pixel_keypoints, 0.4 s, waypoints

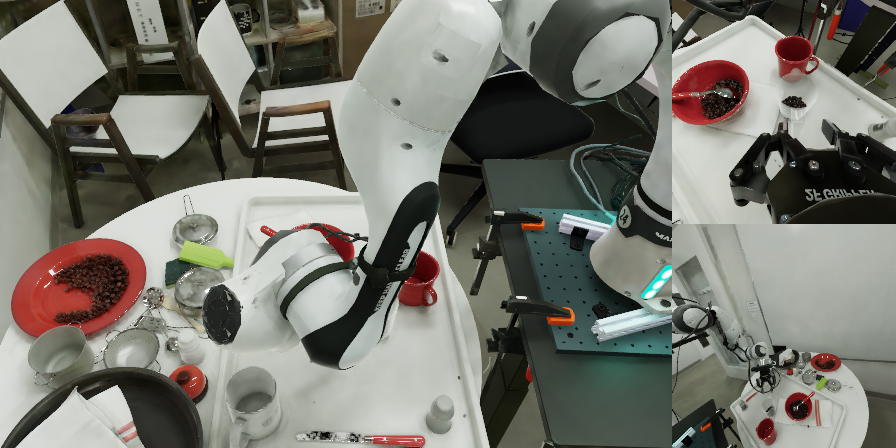R 25 172 907, 47 20 86, 71 50 -50, 53. Camera 875, 0 -70 -71

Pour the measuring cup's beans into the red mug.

R486646524502631523534670523
